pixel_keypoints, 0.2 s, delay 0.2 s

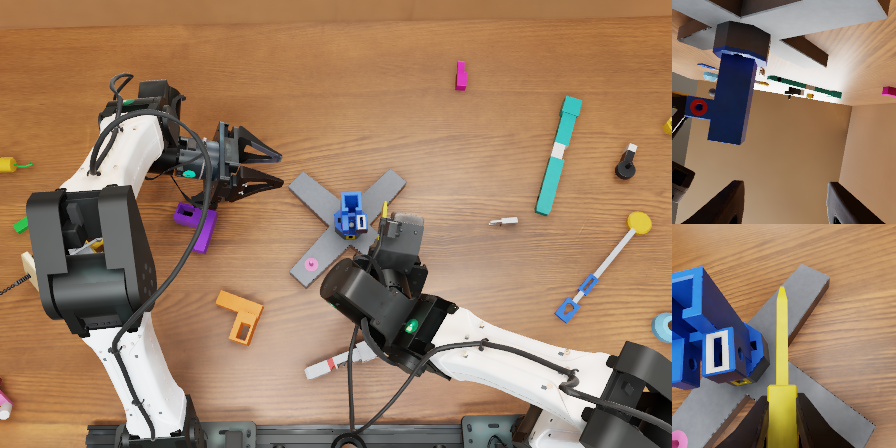R 68 36 850, -3 -50 87, 98 15 12, 13. L -93 -81 857, 92 11 39, -10 -87 48, 43. Camera 913, 0 -34 -94

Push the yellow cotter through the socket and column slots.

R535654535522583537536584533 L358402500
